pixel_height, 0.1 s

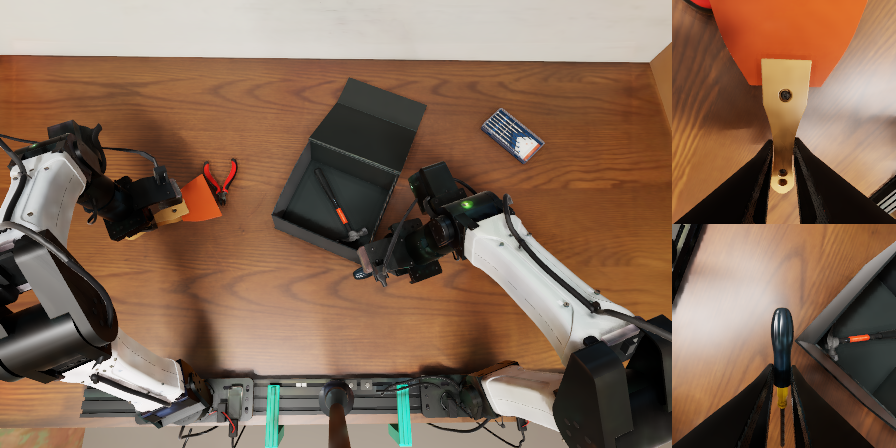R 117 704 167, -41 91 -8, -36 -8 93, 14. L -335 722 248, 14 99 0, 47 -6 -88, 19. Camera 790, 3 94 33, 100 -3 0

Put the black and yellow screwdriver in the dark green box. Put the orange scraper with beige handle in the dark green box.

R387261094503500501486 L142215088506500504481
